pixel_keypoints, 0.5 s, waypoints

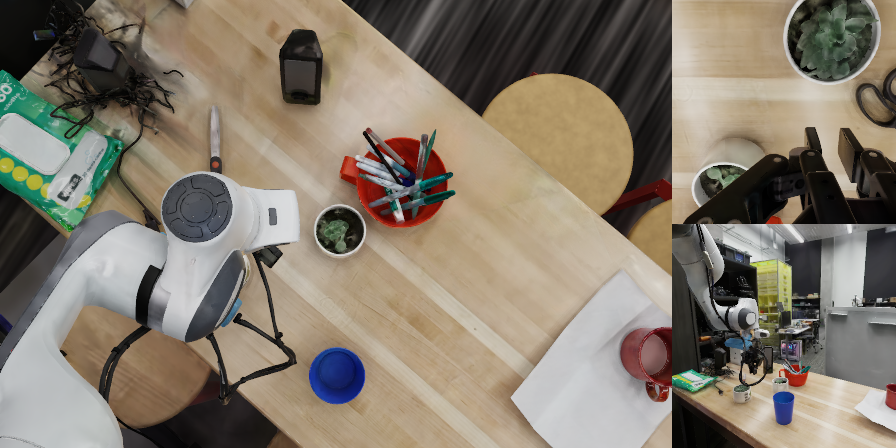R -126 15 1046, 3 10 100, -76 -65 8, 21. Camera 1159, 0 -11 -99

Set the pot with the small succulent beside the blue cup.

R483459518497492516473462516
